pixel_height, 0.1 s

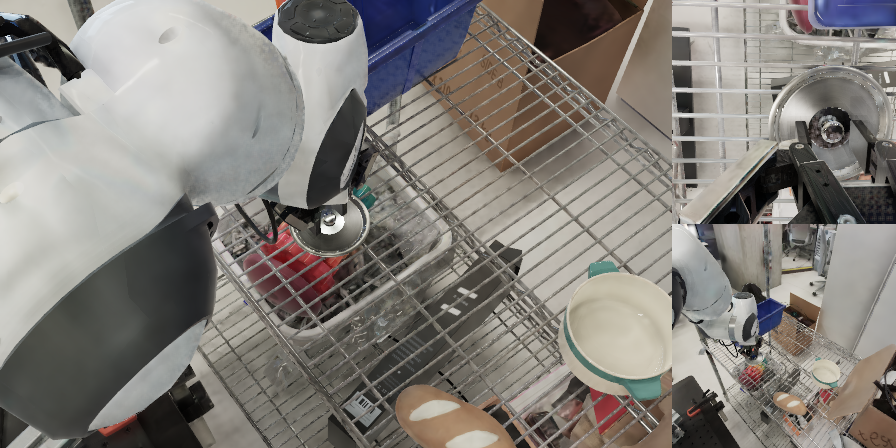R -12 870 563, 1 100 7, 77 -5 64, 36. Camera 892, 0 85 53, 100 0 0

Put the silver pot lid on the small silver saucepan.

R330216015500500498499
